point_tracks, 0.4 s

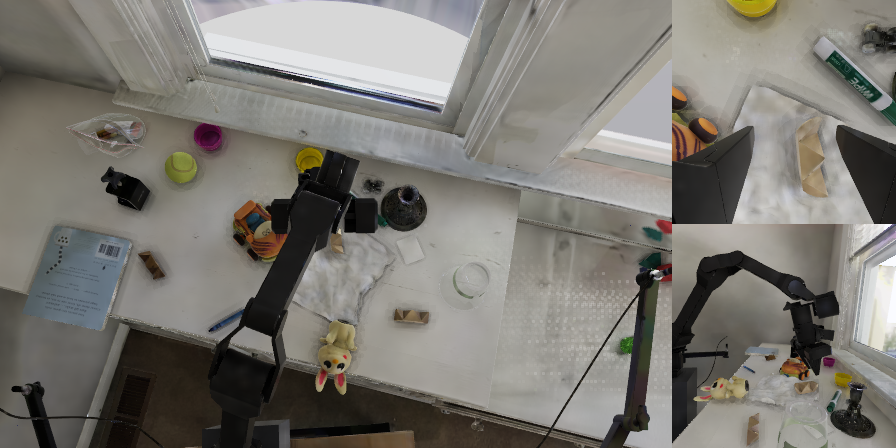R -19 -14 1049, 2 -1 100, 100 -1 -2, 55. Camera 1072, -1 -29 -96
0: (323.5, 216.7, 0.929)
1: (306.4, 216.8, 1.050)
2: (345.9, 216.5, 1.049)

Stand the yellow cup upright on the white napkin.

0: (293.2, 191.6, 0.950)
1: (278.0, 171.1, 1.066)
2: (330.8, 179.9, 1.060)
